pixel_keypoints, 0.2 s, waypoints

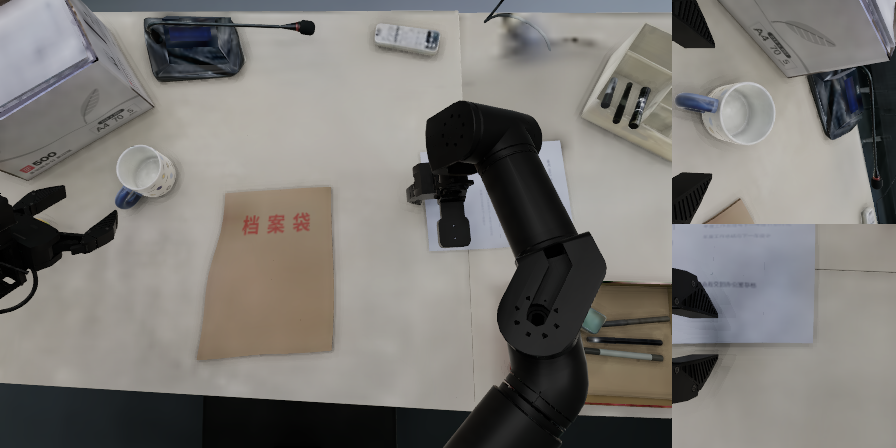R 191 -55 952, 10 14 99, -99 9 9, 36. L -446 -47 868, 33 -53 78, 91 40 -11, 108. Camera 977, -6 -15 -99

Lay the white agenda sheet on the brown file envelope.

R597443509606461507576465508 L210515500
